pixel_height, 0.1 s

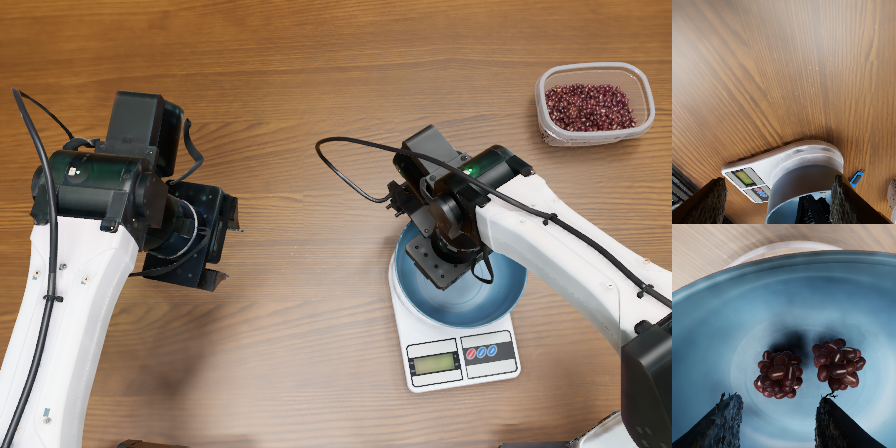R 129 820 228, 0 100 -2, 78 1 63, 31. L -133 703 212, 29 95 9, 21 -15 97, 48. Camera 912, -1 95 33, 100 1 0

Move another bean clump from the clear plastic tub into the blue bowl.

R457240122500500500501 L222250209500500500501
